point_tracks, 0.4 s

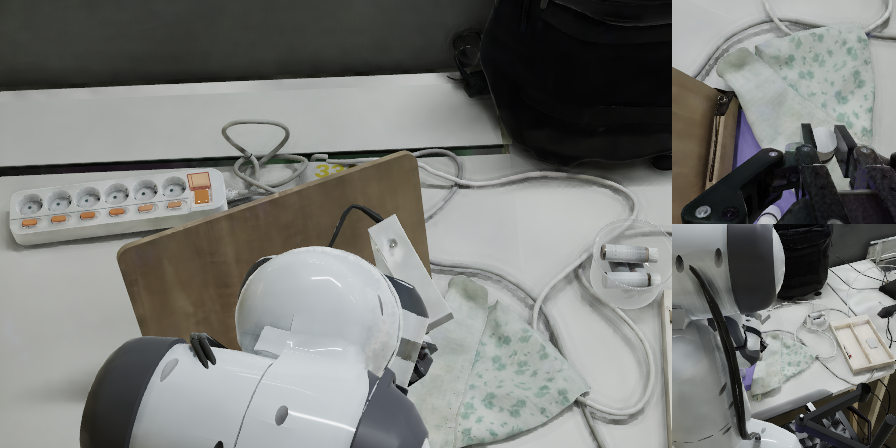R 104 143 1337, 51 22 83, 41 79 -47, 21. Camera 1365, 0 -55 -83
0: (373.9, 327.3, 1.238)
1: (414.5, 327.8, 1.347)
2: (429.4, 356.0, 1.327)

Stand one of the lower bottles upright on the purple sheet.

0: (302.3, 357.1, 1.225)
1: (364.0, 346.4, 1.323)
2: (372.6, 360.0, 1.313)
